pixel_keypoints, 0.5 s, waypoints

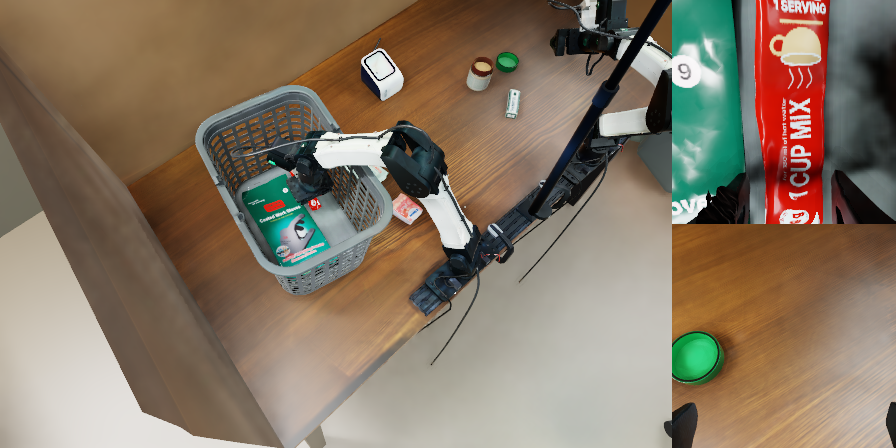R 655 -512 1431, -8 -35 93, 99 -11 5, 100. L -70 -72 1336, -7 32 95, 88 -42 21, 39. Camera 1194, -1 -46 -89

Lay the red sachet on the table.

R756228500711230500755224500 L475434506483456504466468506
